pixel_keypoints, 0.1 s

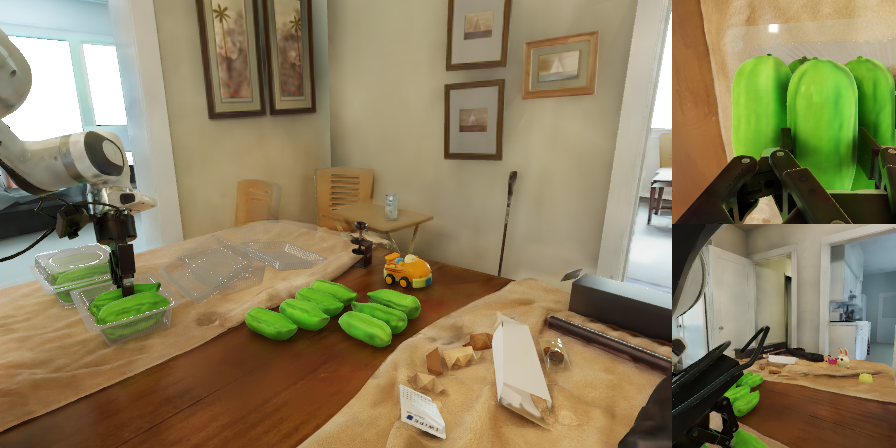R -423 145 854, 24 95 -18, -56 29 78, 49. Camera 435, -2 -96 -27

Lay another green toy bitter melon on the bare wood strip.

R283521504294604522291608486
